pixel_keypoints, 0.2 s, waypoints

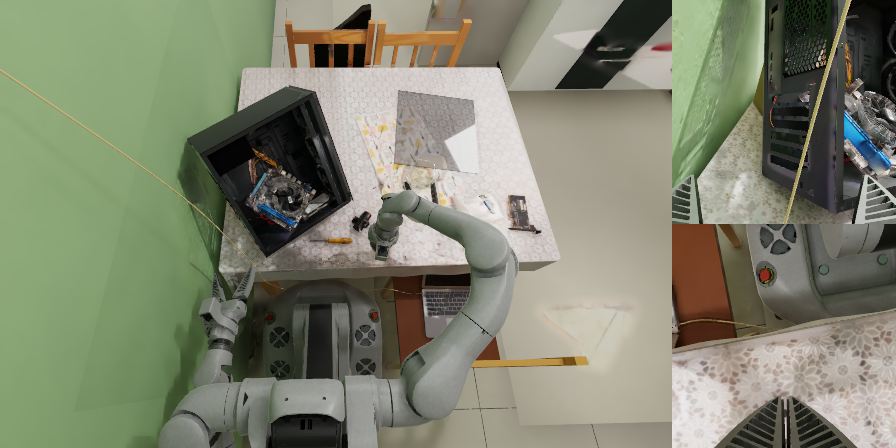R 160 96 1270, 0 40 92, -99 -14 6, 2. L -326 156 1087, -4 -72 70, 94 -26 -20, 119. Camera 1242, 1 -40 -92

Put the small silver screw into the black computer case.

R546520498543538498540537497
